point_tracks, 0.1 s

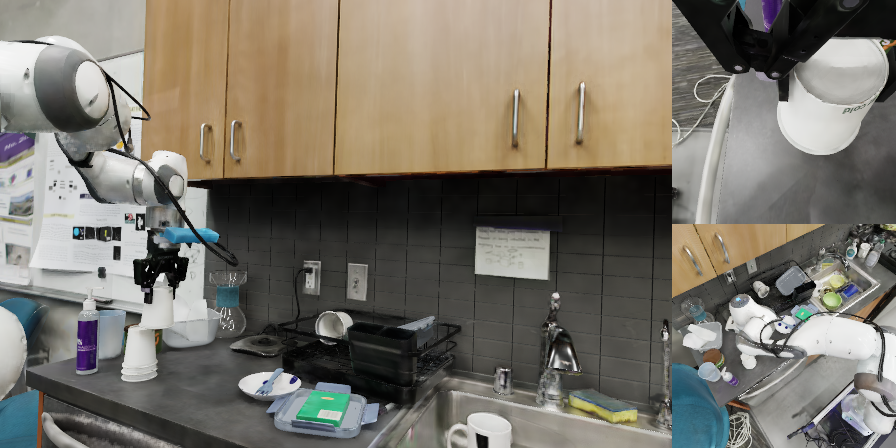R -419 177 1003, -7 100 1, 45 3 89, 63. Camera 381, 3 -100 1
0: (163.5, 248.2, 1.003)
1: (145.2, 300.8, 0.967)
2: (173.8, 296.3, 1.040)

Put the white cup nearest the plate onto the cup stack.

0: (156.0, 243.5, 1.014)
1: (138.6, 295.6, 0.976)
2: (167.9, 291.6, 1.048)
